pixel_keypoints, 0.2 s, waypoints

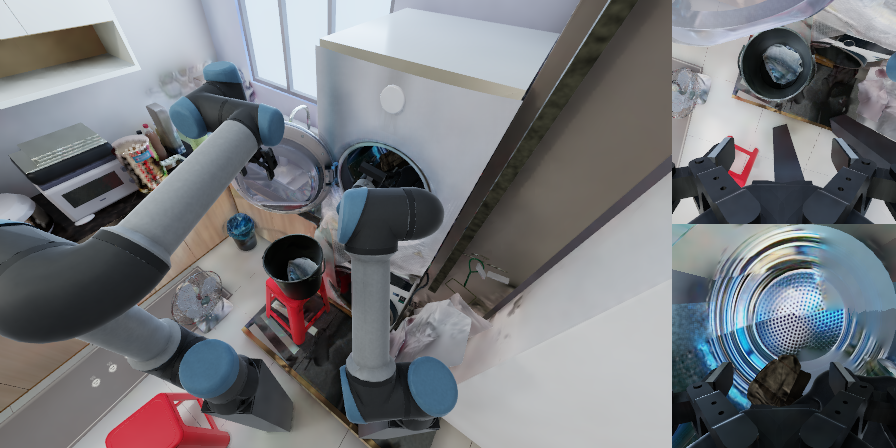R 189 -232 1005, 53 -66 53, 83 52 -19, 85. L -240 -149 799, 5 66 75, 96 18 -23, 85. Camera 752, 3 -65 -76

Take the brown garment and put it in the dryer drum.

R525451448525412457554430450 L410375500439431499406424501
